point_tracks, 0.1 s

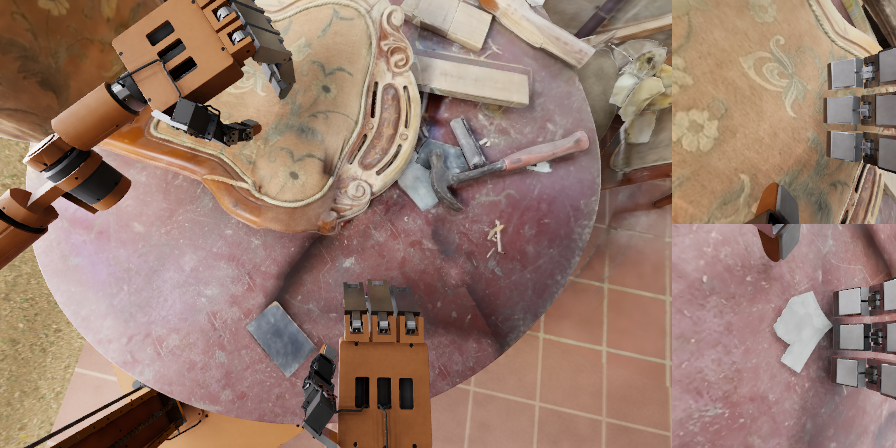R 12 203 512, -18 30 94, -77 55 -32, 64, tips -133 -46 137, -166 -120 131, -143 -149 124, -118 -174 117. L -139 -203 503, 6 17 98, 21 -97 15, 61, tips -132 58 131, -154 125 129, -129 152 129, -104 177 117. Camera 565, 1 -21 -98
0: (360.2, 343.6, 0.399)
1: (360.1, 321.8, 0.525)
2: (324.3, 353.4, 0.498)
3: (-0.133, -0.046, 0.137)
4: (-0.166, -0.120, 0.131)
5: (-0.143, -0.149, 0.124)
6: (-0.118, -0.174, 0.117)
10: (228.2, 58.4, 0.385)
11: (263.2, 88.4, 0.509)
12: (251.6, 129.7, 0.497)
13: (-0.132, 0.058, 0.131)
14: (-0.154, 0.125, 0.129)
15: (-0.129, 0.152, 0.129)
16: (-0.104, 0.177, 0.117)

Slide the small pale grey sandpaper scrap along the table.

0: (359.5, 351.6, 0.398)
1: (359.8, 328.3, 0.523)
2: (324.3, 359.9, 0.497)
4: (-0.166, -0.120, 0.130)
5: (-0.143, -0.148, 0.124)
6: (-0.117, -0.174, 0.117)
10: (227.3, 57.0, 0.387)
11: (262.2, 87.7, 0.511)
12: (250.9, 128.3, 0.498)
13: (-0.132, 0.058, 0.130)
15: (-0.128, 0.152, 0.129)
16: (-0.103, 0.176, 0.117)
